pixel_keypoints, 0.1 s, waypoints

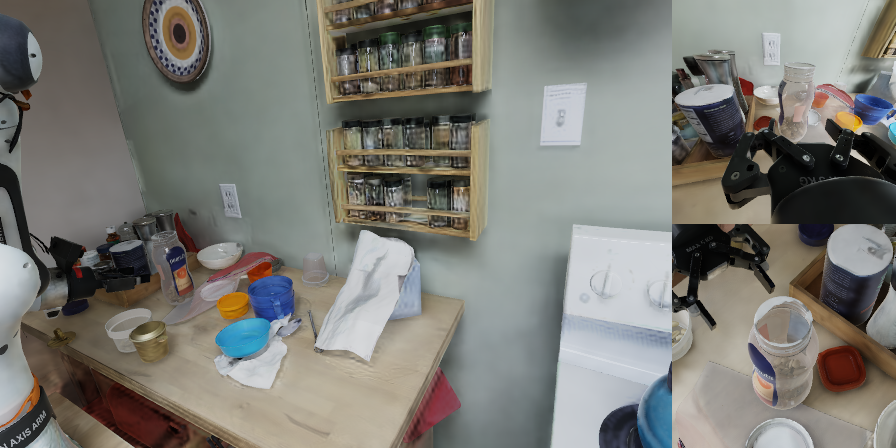R -492 126 980, 65 -6 76, 76 11 -64, 87. Camera 516, -10 -94 -34

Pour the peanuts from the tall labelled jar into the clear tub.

R277584542317566537336578540
